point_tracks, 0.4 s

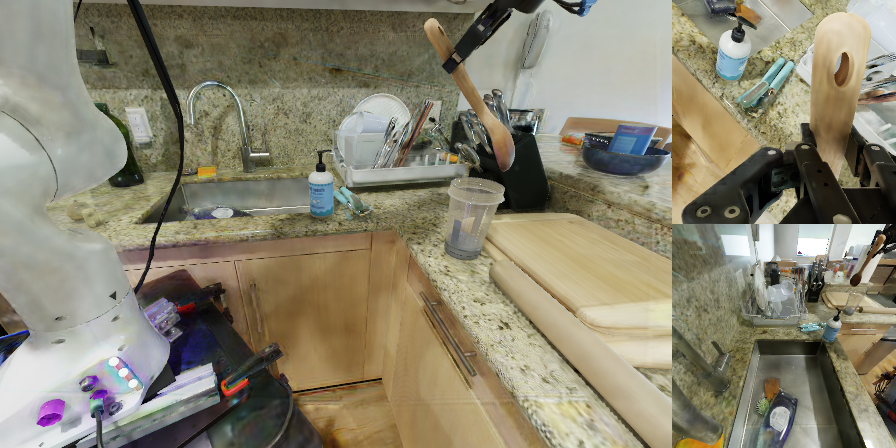R 215 -295 500, -37 31 88, 60 -64 48, 27. Camera 345, -1 -89 -46
0: (516.6, -7.9, 0.394)
1: (449.1, 66.4, 0.488)
2: (459.5, 57.2, 0.511)

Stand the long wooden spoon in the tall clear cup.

0: (547.5, -34.4, 0.351)
1: (463.7, 36.2, 0.454)
2: (469.9, 33.0, 0.462)
